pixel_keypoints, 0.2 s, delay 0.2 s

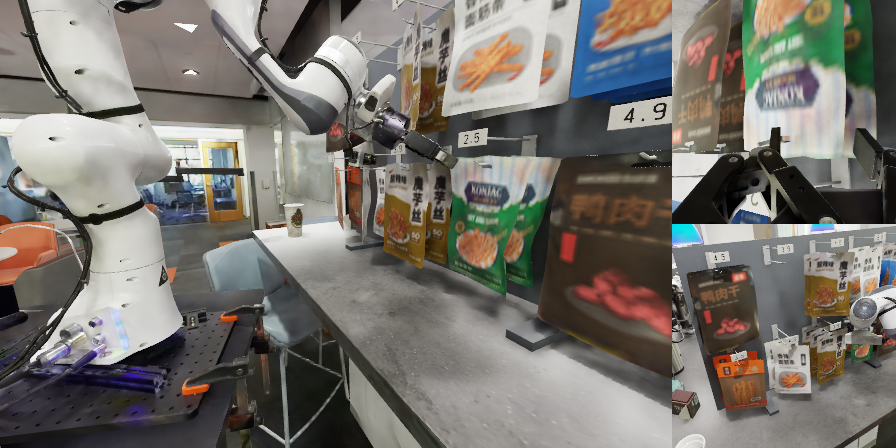R 231 -122 544, 81 55 -19, 33 -18 92, 60. Camera 291, -3 -98 -19

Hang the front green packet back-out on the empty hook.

R572375498625419502621419503
